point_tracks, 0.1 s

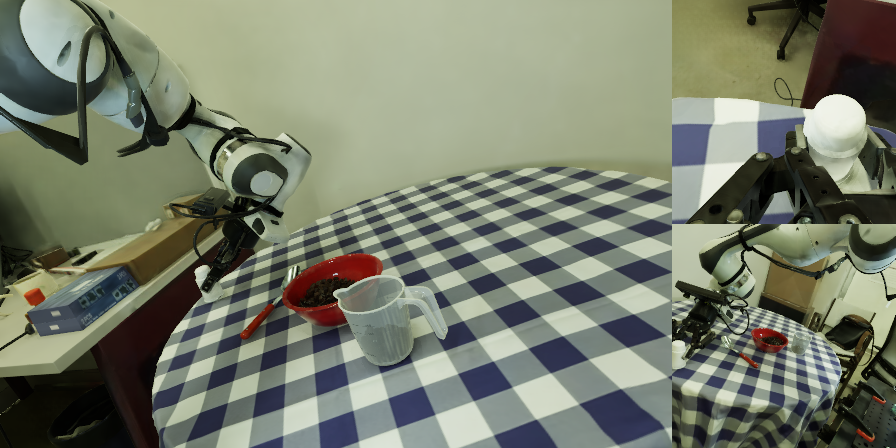R -263 121 867, -57 79 22, -5 -30 95, 41. Camera 329, -32 -90 -31
0: (239.2, 237.2, 0.841)
1: (205.3, 289.2, 0.838)
2: (212.3, 276.5, 0.896)

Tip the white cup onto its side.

0: (239.4, 236.9, 0.840)
1: (207.5, 284.2, 0.857)
2: (209.9, 279.8, 0.877)
